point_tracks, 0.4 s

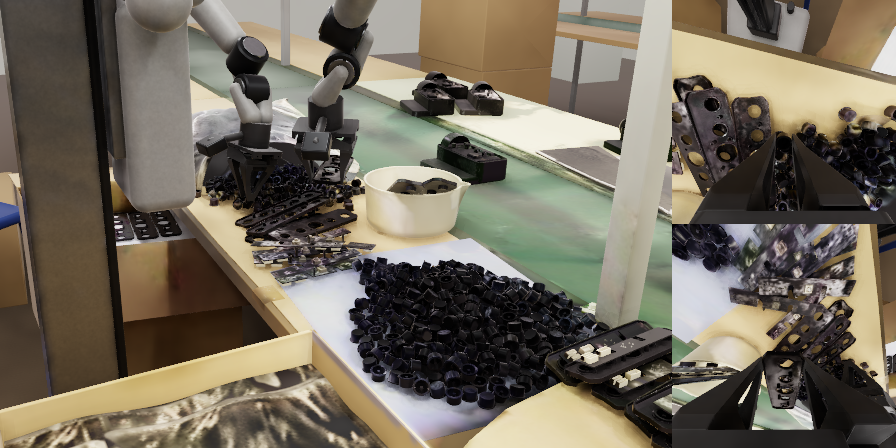R -15 -81 1272, 1 88 48, -99 -6 14, 48. L -164 -57 1417, -14 96 25, -62 -28 74, 19. Camera 493, 2 -94 -35
0: (325.7, 107.5, 1.214)
1: (347.1, 176.7, 1.268)
2: (306.8, 174.4, 1.277)
10: (255.3, 129.7, 1.387)
11: (242.5, 190.7, 1.431)
12: (253.7, 196.0, 1.402)

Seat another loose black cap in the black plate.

0: (325.6, 107.6, 1.214)
1: (341.7, 176.4, 1.269)
2: (312.2, 174.8, 1.276)
10: (279.6, 95.1, 1.362)
11: (263.3, 157.8, 1.402)
12: (268.9, 161.4, 1.381)
